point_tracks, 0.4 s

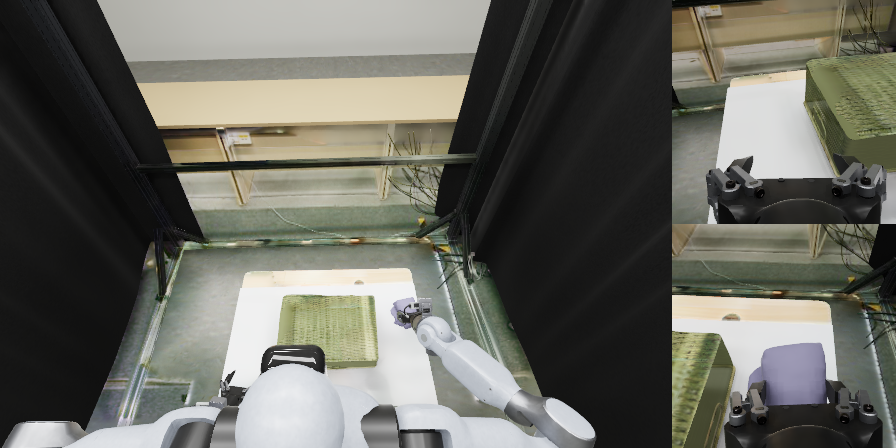R 275 331 1265, -4 2 100, 100 -9 4, 64. L -301 508 1128, 11 -25 96, 99 9 -9, 89. Camera 1324, -2 -67 -75
0: (416.5, 318.7, 1.145)
1: (396.9, 311.5, 1.263)
2: (418.6, 309.4, 1.267)
10: (233.5, 399.6, 1.012)
11: (263.3, 374.8, 1.123)
12: (232.3, 370.8, 1.133)

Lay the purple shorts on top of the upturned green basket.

0: (392.8, 318.2, 1.119)
1: (377.8, 311.5, 1.236)
2: (388.8, 309.1, 1.241)
10: (233.5, 399.5, 1.013)
11: (263.4, 374.7, 1.123)
12: (232.2, 370.7, 1.133)
